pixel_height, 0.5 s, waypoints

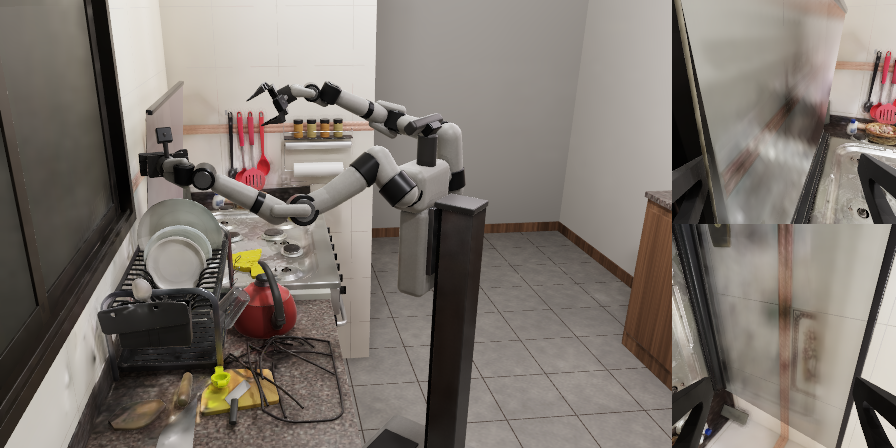R -259 333 1984, -88 47 -5, -47 -88 -6, 89. L -521 430 1755, -44 -4 90, 90 1 44, 90. Base. Camera 870, 0 34 94, 100 0 0

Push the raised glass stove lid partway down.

R257112536500500500501 L167156442499504500499 B500500500
